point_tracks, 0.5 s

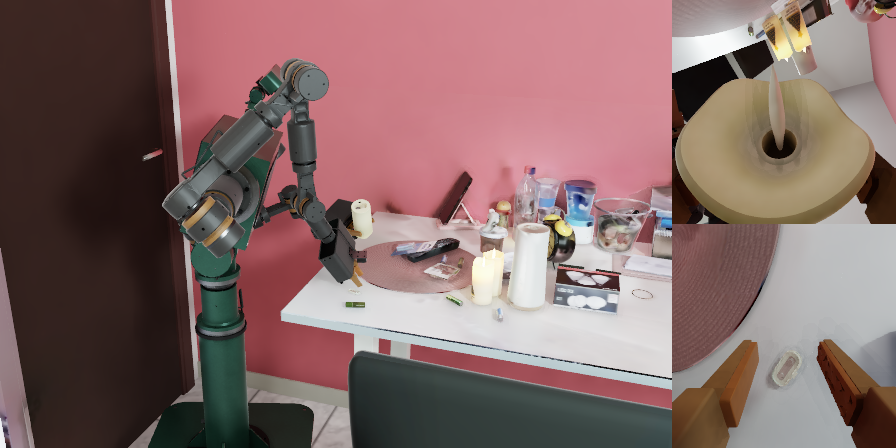R 57 136 1844, 50 69 52, -8 64 -76, 32. L 79 8 2031, 70 16 -70, 61 -64 47, 52. Base. Camera 812, 0 -94 -34
0: (334.7, 245.7, 1.781)
1: (358.9, 270.2, 1.864)
2: (357.7, 284.3, 1.824)
10: (334.2, 220.1, 2.114)
11: (371.4, 218.6, 2.048)
12: (356.4, 235.0, 2.014)
base: (0.000, 0.000, 0.000)

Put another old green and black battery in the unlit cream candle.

0: (329.2, 252.1, 1.753)
1: (349.9, 287.5, 1.816)
2: (349.2, 297.3, 1.768)
10: (334.2, 220.0, 2.114)
11: (367.2, 223.2, 2.038)
12: (360.7, 230.3, 2.024)
